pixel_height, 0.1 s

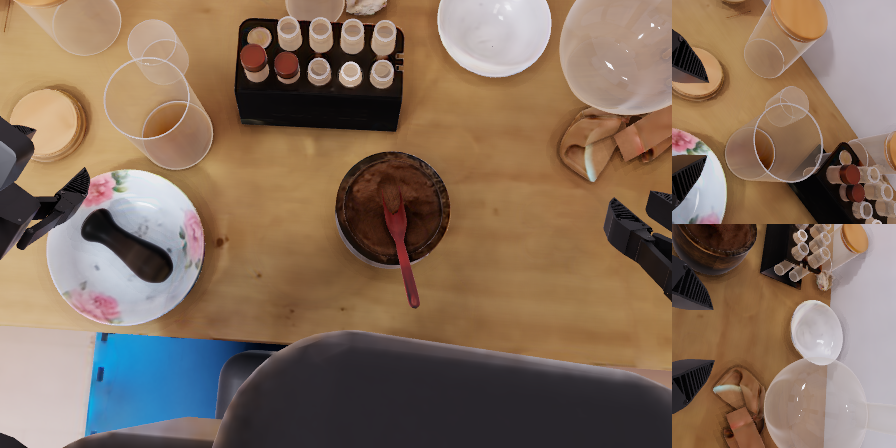R 303 671 117, -26 75 61, 96 19 18, 41. L -301 700 177, 18 79 59, 76 27 -59, 60. Camera 893, 0 99 15, 100 0 0

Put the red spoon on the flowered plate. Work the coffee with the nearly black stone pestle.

R593215211482500507499 L059169185507545530501
